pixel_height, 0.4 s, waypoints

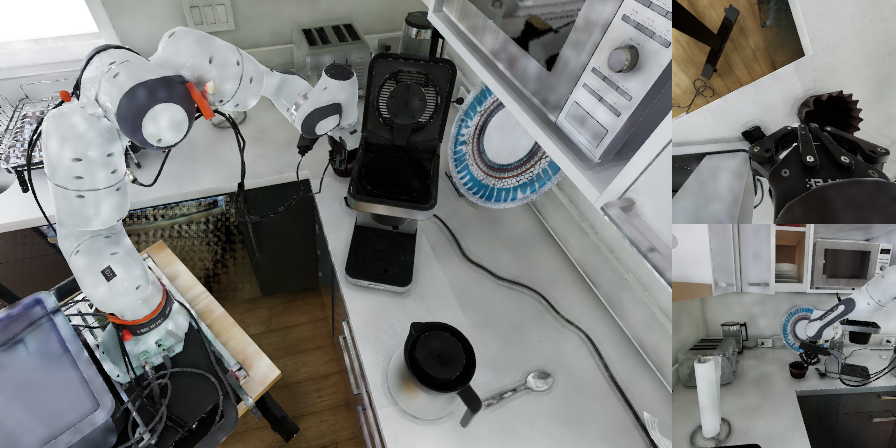R 18 795 845, 3 99 15, 21 -15 97, 1. Camera 873, 0 79 62, 100 0 0

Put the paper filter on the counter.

R342170063500500500499
